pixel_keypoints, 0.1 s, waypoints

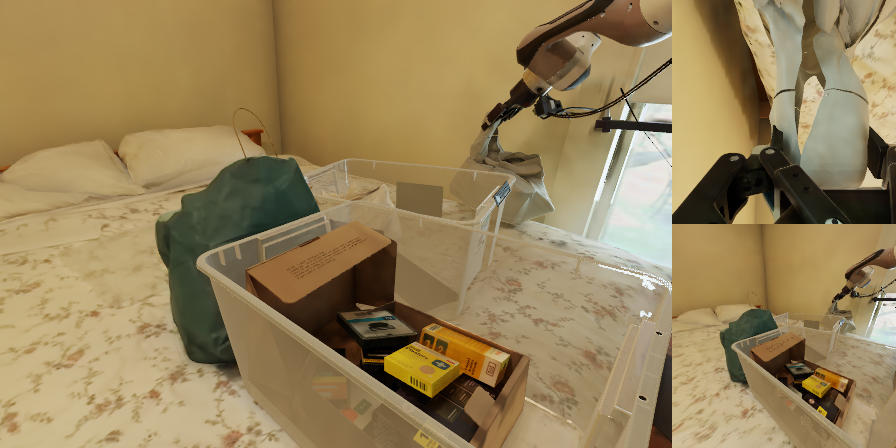R 504 -320 1170, -41 49 77, -78 25 -58, 58. Camera 445, 0 -91 -41

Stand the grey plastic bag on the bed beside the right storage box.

R683313498661352505644357490
